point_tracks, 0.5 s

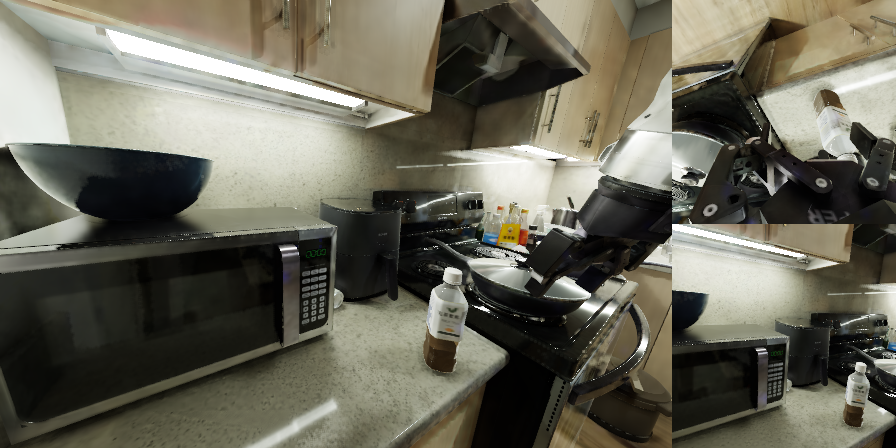R 331 99 315, -6 85 52, -99 2 -15, 88. Camera 383, 5 -98 -21
0: (619.0, 221.7, 0.253)
1: (587.5, 288.2, 0.323)
2: (527.5, 293.4, 0.307)

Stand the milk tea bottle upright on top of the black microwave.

0: (586.6, 233.5, 0.237)
1: (546.1, 285.6, 0.328)
2: (481.3, 286.3, 0.318)
